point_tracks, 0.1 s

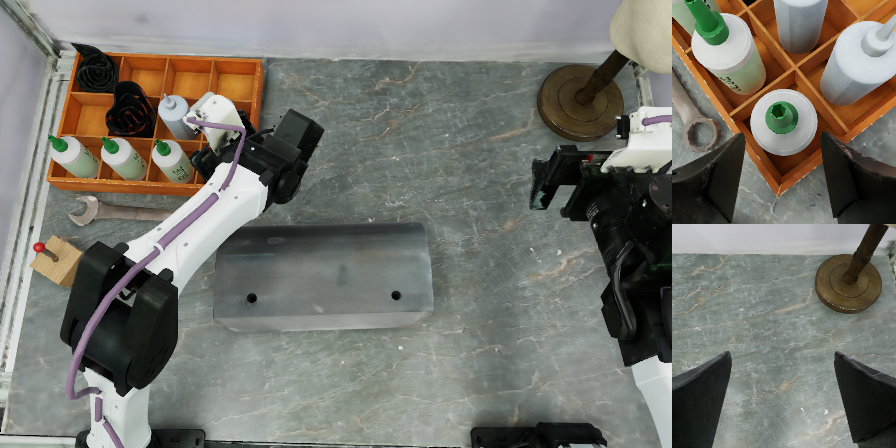R 311 -79 653, 1 -79 62, 100 0 -1, 84. L -189 -104 843, -68 -36 64, 64 -72 27, 61. Camera 866, 0 -29 -96
0: (604.6, 237.7, 0.580)
1: (534.8, 163.6, 0.654)
2: (614.6, 163.6, 0.653)
10: (265.5, 184.3, 0.766)
11: (240.1, 145.8, 0.854)
12: (206.5, 179.0, 0.832)

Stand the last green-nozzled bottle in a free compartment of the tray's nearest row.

0: (604.4, 237.6, 0.580)
1: (534.3, 163.5, 0.654)
2: (614.9, 163.6, 0.653)
10: (269.0, 182.7, 0.735)
11: (242.4, 141.4, 0.821)
12: (207.7, 176.6, 0.801)
